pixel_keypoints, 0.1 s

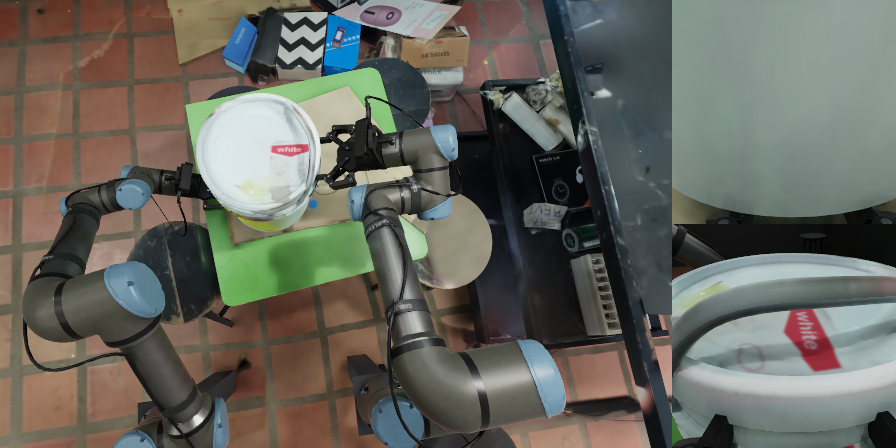R -51 -153 932, -92 3 38, 5 -98 20, 87. L -303 -102 1217, 96 11 26, -5 98 -21, 61. Camera 1227, 5 -20 -98

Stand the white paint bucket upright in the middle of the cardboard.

R534390504485427504488369503 L370435501408464500412423501
